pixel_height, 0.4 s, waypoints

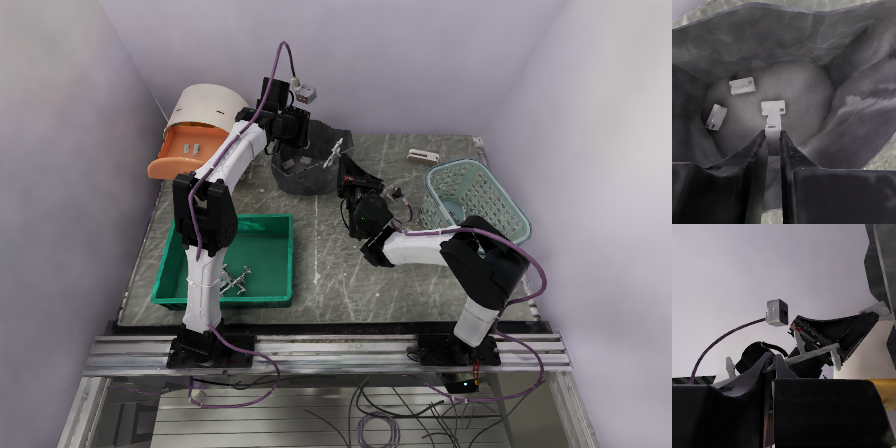R 48 581 531, 0 -14 99, -28 95 13, 4. L -67 669 676, 44 64 62, 86 -10 -51, 11. Camera 852, 3 86 51, 100 -4 0

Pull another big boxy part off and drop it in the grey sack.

R346160276503497506496 L302142160504496510489
